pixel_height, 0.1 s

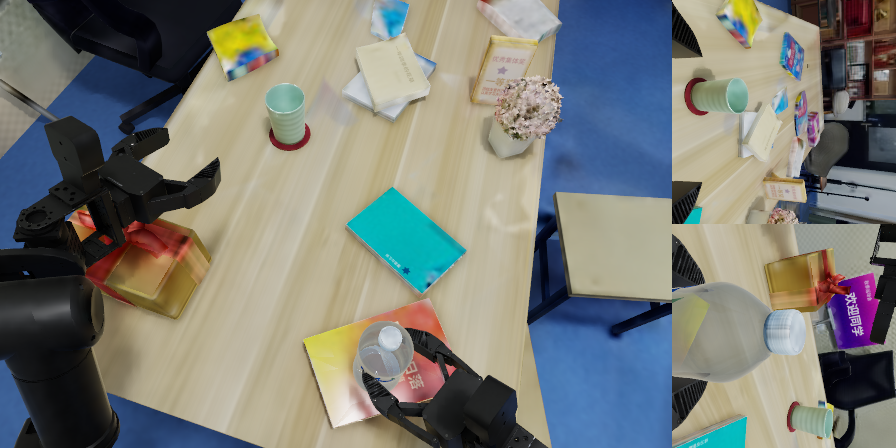R 64 605 116, -68 38 63, 68 1 73, 65. L -199 504 395, 52 27 81, 84 -1 -54, 94. Camera 750, 0 89 46, 100 0 0

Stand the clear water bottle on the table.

R398333167501504500482
